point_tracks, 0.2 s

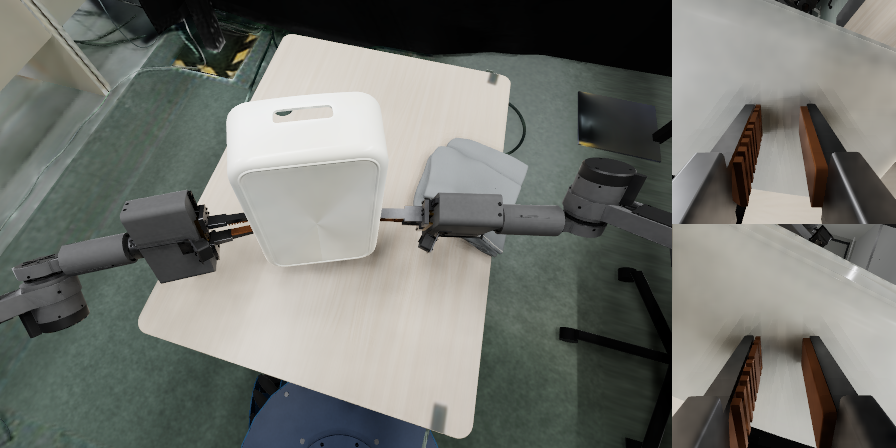R 80 -14 507, -99 -4 10, -9 -16 -98, 18. L -138 -1 497, 97 -21 14, 7 77 63, 17. Base. Head 0 67. Camera 595, -1 -39 -92
0: (464.4, 217.9, 0.496)
1: (385.4, 217.3, 0.526)
2: (387.0, 212.8, 0.489)
10: (166.5, 240.4, 0.480)
11: (249.9, 232.7, 0.509)
12: (243.9, 214.1, 0.485)
base: (0.000, 0.000, 0.000)
head: (-0.001, 1.168)

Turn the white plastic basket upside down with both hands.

0: (467.8, 220.6, 0.498)
1: (389.5, 217.0, 0.532)
2: (390.8, 209.7, 0.497)
10: (171.8, 238.2, 0.481)
11: (254.8, 230.8, 0.515)
12: (249.7, 210.6, 0.496)
head: (0.000, 1.167)
